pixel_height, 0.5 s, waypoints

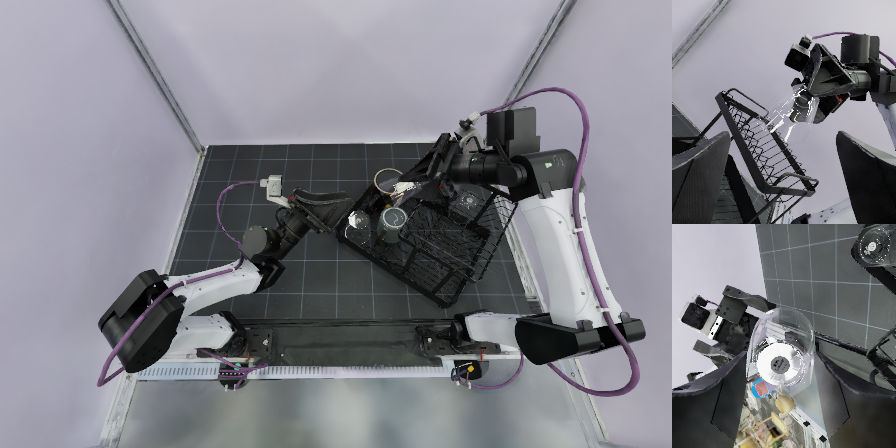R 148 482 372, -69 56 46, 58 81 -12, 51. L 6 510 359, 68 -46 57, 12 -70 -71, 84. Camera 856, -2 87 50, 100 2 0

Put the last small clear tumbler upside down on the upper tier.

R445198360513497448459 L331204340501500497500
